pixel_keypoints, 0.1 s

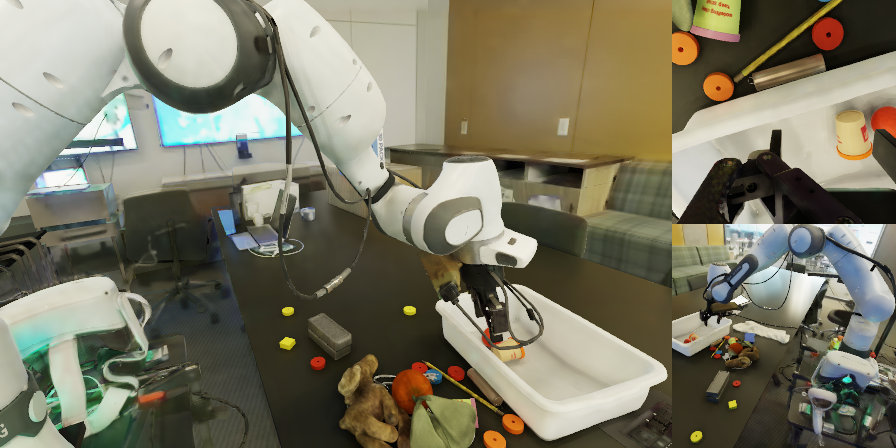R 302 203 656, 26 89 37, 1 -38 92, 66. Camera 552, -6 -95 -30

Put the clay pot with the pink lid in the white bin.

R638593458647696458635653454
